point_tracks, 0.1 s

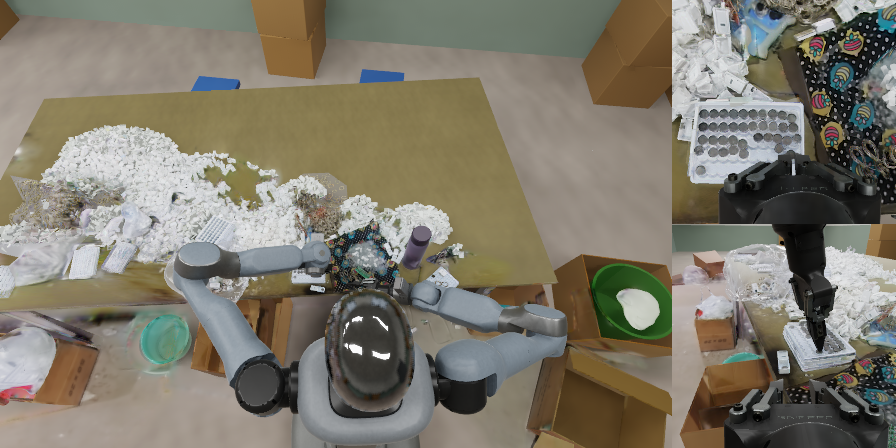R 44 240 1327, -87 0 49, 27 -84 48, 28. L -57 188 1383, 3 31 95, 100 1 -3, 5. Camera 1325, -2 -50 -86
0: (377.6, 291.2, 1.269)
1: (346.2, 294.2, 1.316)
2: (349.4, 282.4, 1.339)
10: (319.2, 266.4, 1.269)
11: (324.7, 272.4, 1.382)
12: (318.2, 272.3, 1.383)

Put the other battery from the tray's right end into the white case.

0: (377.6, 291.1, 1.269)
1: (346.2, 294.1, 1.316)
2: (349.4, 282.3, 1.339)
10: (319.2, 266.1, 1.268)
11: (326.1, 272.1, 1.381)
12: (316.7, 272.0, 1.383)
